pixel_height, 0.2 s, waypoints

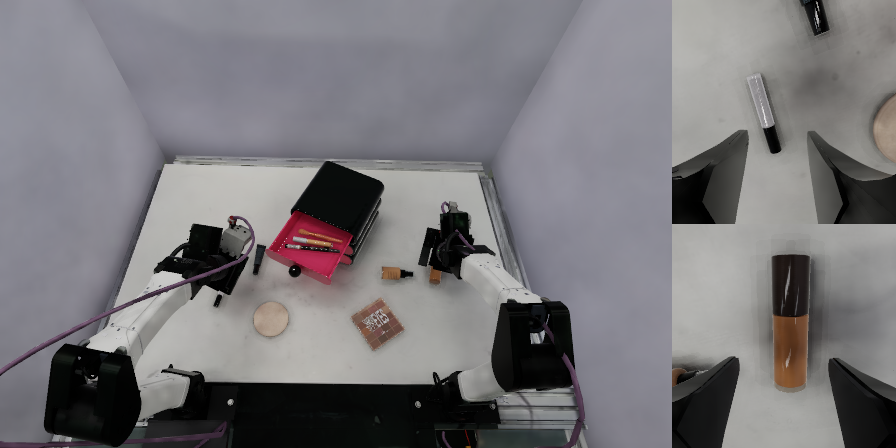R 309 869 449, 15 82 55, 96 0 -27, 65. L -261 845 383, 11 86 49, 90 12 -41, 47. Camera 938, 2 84 55, 100 -3 0

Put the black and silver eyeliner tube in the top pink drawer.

R439262069500498500499 L226275084506486486501
